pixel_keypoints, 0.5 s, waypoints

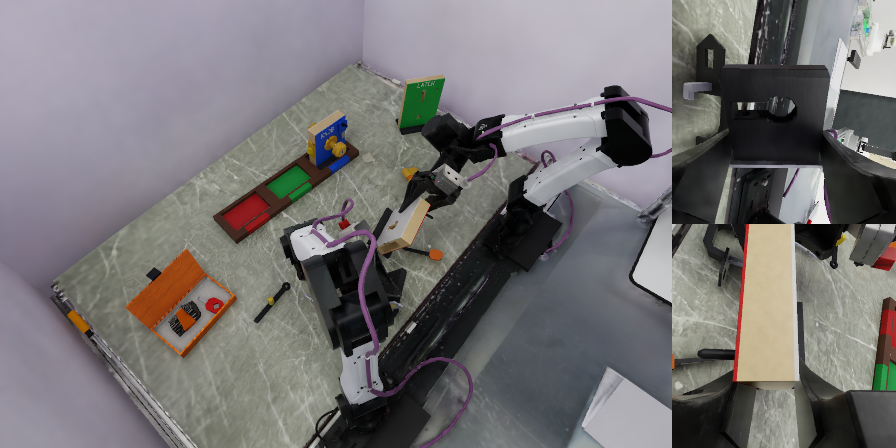R 169 -24 976, -58 81 -7, -79 -58 -19, 30. L 103 147 907, 87 16 47, 49 -29 -82, 74. Camera 939, 0 -54 -84

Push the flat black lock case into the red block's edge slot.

R604434497584505486578498491 L502593494560594505547601470
